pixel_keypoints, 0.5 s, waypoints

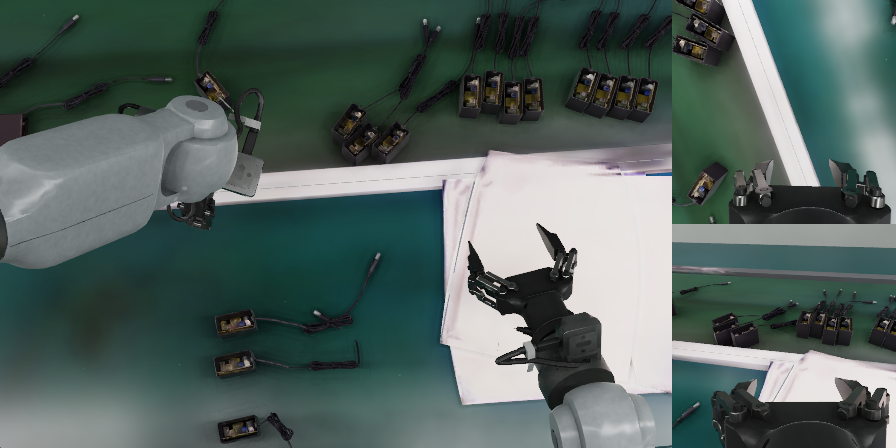R 211 15 1180, -21 -64 74, 97 -25 6, 89. L -155 -43 1218, 0 10 99, -27 96 -10, 65. Camera 1252, 0 -24 -97

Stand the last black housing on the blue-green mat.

L372312527389386526363293522
